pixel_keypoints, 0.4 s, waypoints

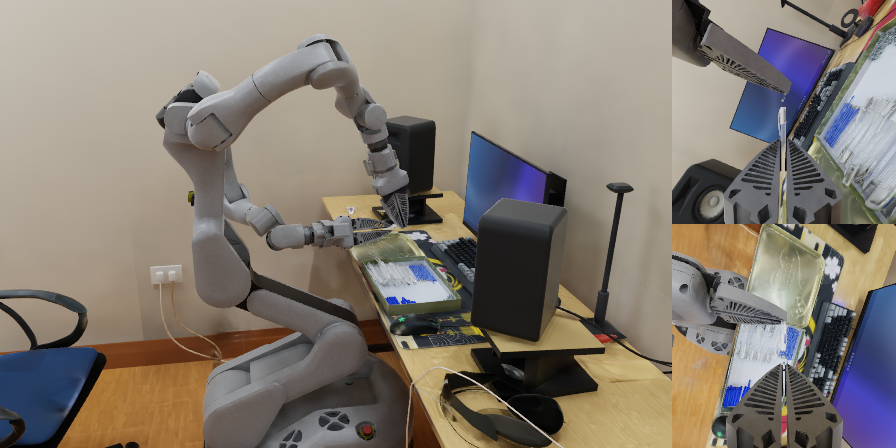R 192 -1 1873, 31 87 37, 85 -43 30, 4. L 155 15 1968, 96 -8 28, 11 99 -9, 8. Camera 823, 0 -94 -34

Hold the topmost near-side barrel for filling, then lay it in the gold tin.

R553445503562502504567499502 L513512500551512500550503500
